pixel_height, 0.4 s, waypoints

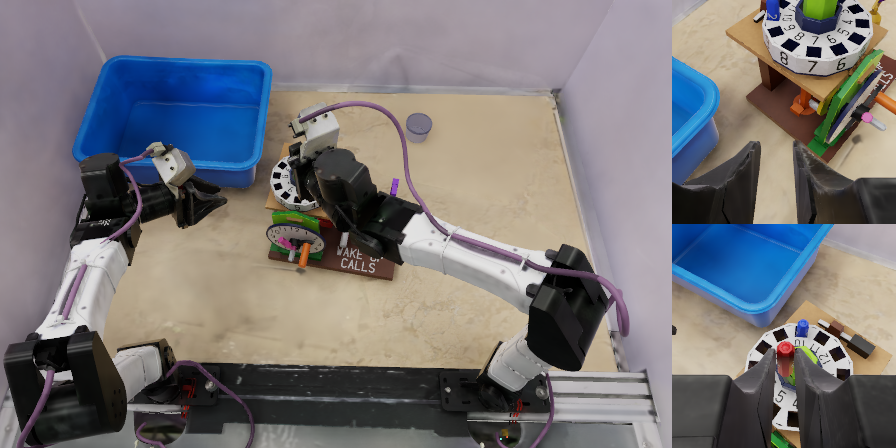R -55 686 492, -48 23 85, 88 3 48, 13. L -204 757 467, 82 23 52, 53 2 -85, 24. Camera 963, 1 88 47, 100 -2 0

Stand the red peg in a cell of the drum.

R278161280506509510487 L217195205499500500499
